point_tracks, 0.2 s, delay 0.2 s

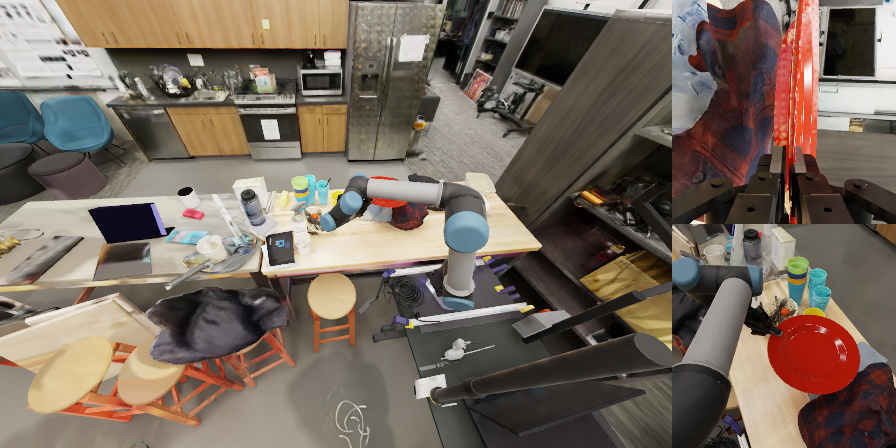R 162 -108 1053, 68 -36 63, 17 -77 -62, 3. Camera 980, 0 -66 -75
0: (354.1, 209.5, 0.977)
1: (369.2, 203.5, 1.060)
2: (370.5, 199.5, 1.046)

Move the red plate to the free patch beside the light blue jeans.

0: (351.0, 241.8, 0.876)
1: (360.5, 228.2, 0.973)
2: (361.3, 224.6, 0.962)
